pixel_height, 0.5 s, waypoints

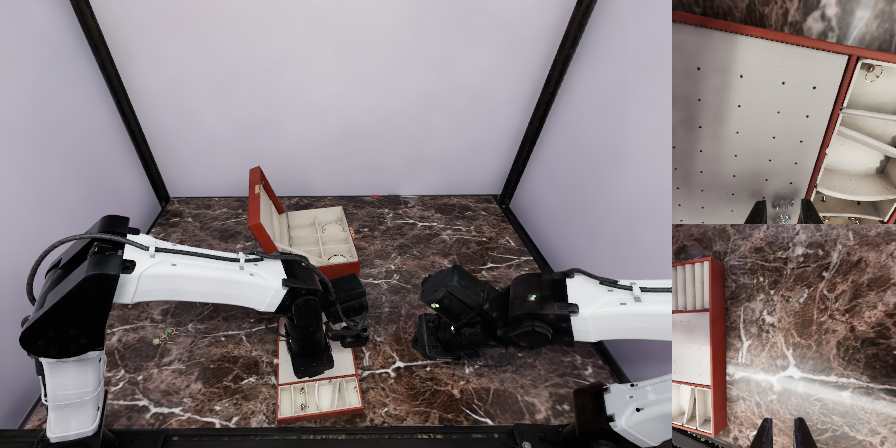R 153 554 316, -36 87 35, 93 34 12, 15. L -48 605 297, 2 100 1, 31 0 -95, 21. Camera 652, 0 65 76, 100 0 0

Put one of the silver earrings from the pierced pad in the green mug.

R420343098501501500501 L311369037499499503487
